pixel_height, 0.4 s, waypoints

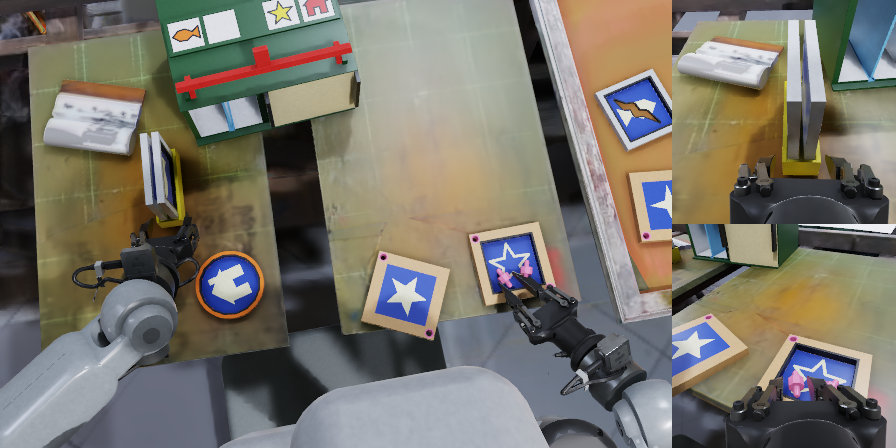R 281 1125 180, -47 57 67, 82 1 57, 29. L -275 1123 284, -9 73 67, 99 -1 15, 58. Camera 1153, 0 97 24, 100 0 0

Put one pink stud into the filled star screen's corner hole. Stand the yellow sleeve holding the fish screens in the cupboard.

R508281020500500500499 L170217022500500501499
